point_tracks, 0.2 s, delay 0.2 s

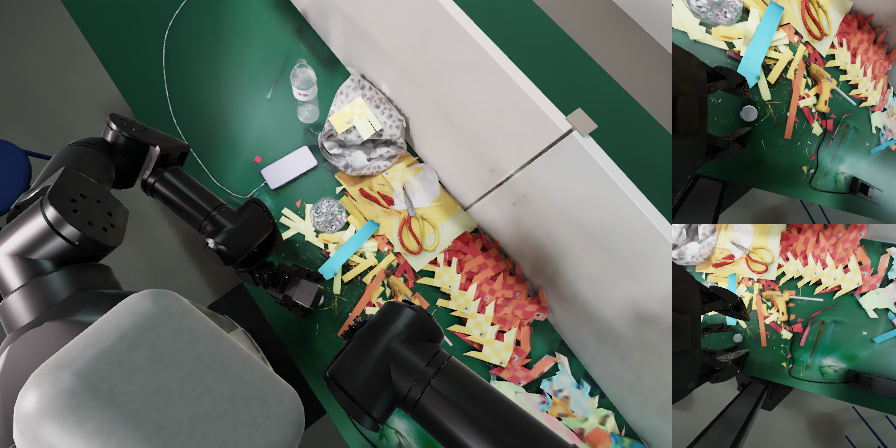R 55 230 712, 0 23 97, -66 73 -17, 56. L -51 191 903, 46 40 79, -41 89 -22, 57. Camera 940, 0 -24 -97
0: (367.9, 341.8, 0.596)
1: (374.6, 321.9, 0.719)
2: (350.7, 350.9, 0.706)
10: (290.3, 285.3, 0.808)
11: (310.0, 311.6, 0.894)
12: (322.6, 283.9, 0.911)

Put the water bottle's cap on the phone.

0: (367.9, 341.9, 0.596)
1: (374.8, 321.7, 0.719)
2: (350.5, 351.1, 0.706)
10: (290.5, 285.8, 0.809)
11: (314.4, 301.7, 0.902)
12: (317.7, 294.5, 0.906)
